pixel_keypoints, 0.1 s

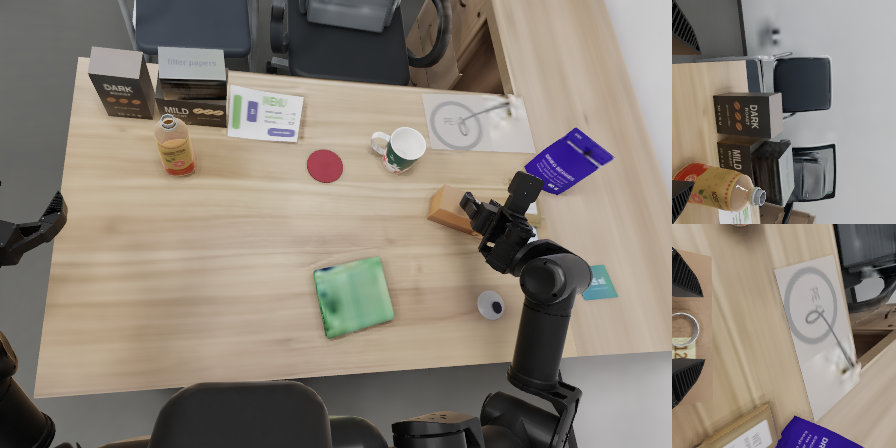R 333 -52 990, 4 -41 91, 94 32 10, 51. L -495 -70 698, 14 -79 60, 96 26 11, 94. Camera 946, 21 -32 -92

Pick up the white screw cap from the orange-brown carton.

R656499507628461506653474506
